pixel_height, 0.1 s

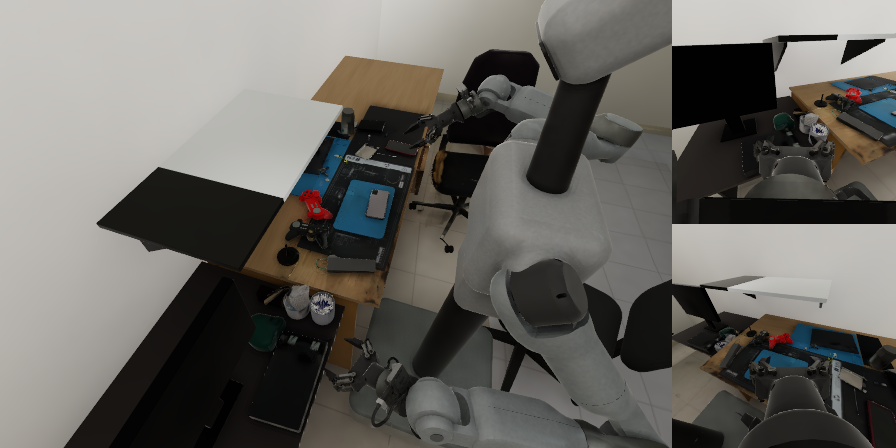R 259 675 976, -82 57 -6, -8 -1 100, 89. L -4 817 271, -65 54 53, 63 -1 78, 89. Camera 963, 0 76 65, 100 0 0

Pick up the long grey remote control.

L332329148509516503500
